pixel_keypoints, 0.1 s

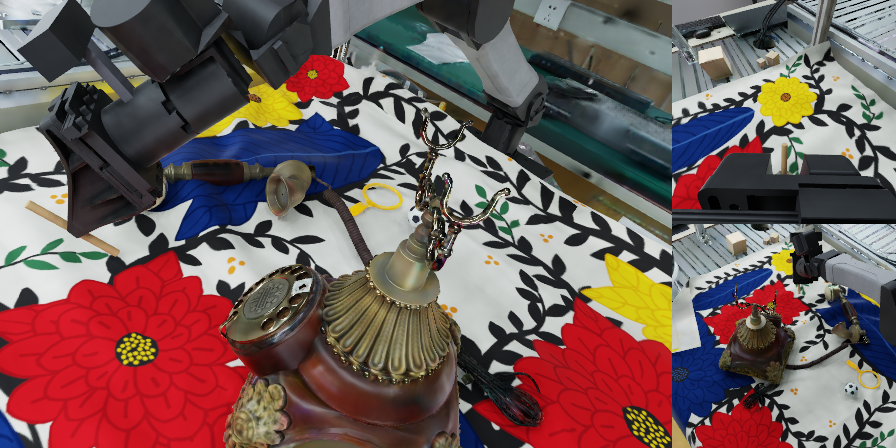R -231 1 428, -86 50 10, -26 -60 75, 5. Camera 369, 22 -77 -60

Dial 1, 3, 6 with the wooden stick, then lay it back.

R355433546255541562258520551
